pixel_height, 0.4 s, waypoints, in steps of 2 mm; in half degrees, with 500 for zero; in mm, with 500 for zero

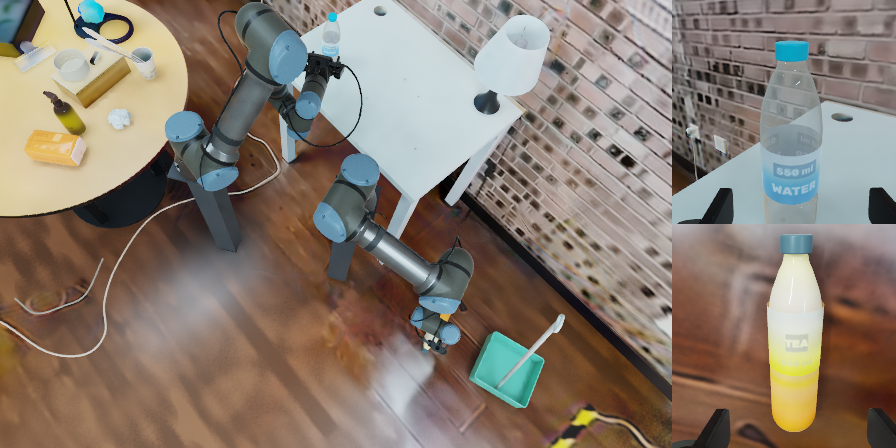R 600 2050 394, 15 96 25, -85 0 52, 87. L 47 1287 1207, 21 25 95, 98 -1 -21, 88. Camera 2200, 6 92 40, 100 -6 0

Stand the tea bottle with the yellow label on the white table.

R441328068500499500499 L326056456500500500500
